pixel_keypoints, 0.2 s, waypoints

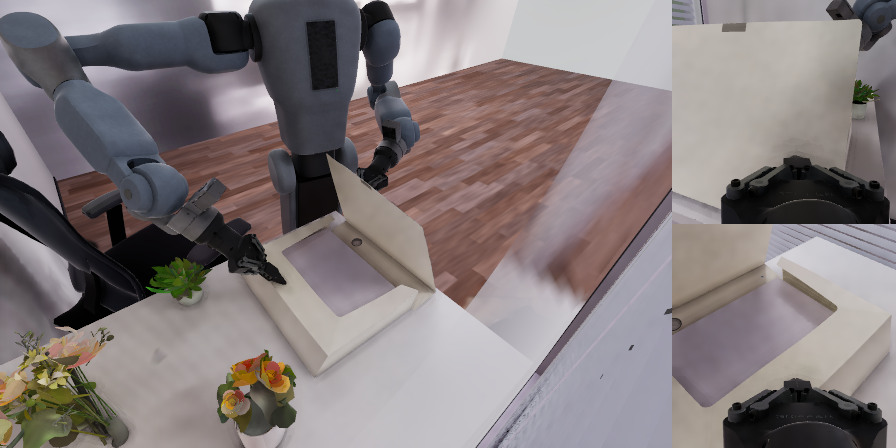R -111 120 686, 69 61 38, -12 62 -78, 0. L 45 -50 842, -51 74 -45, -85 -34 41, 0. Camera 592, 0 -78 -63

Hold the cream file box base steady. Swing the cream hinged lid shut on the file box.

R400538509446583511444594512 L529427475503474477510478477
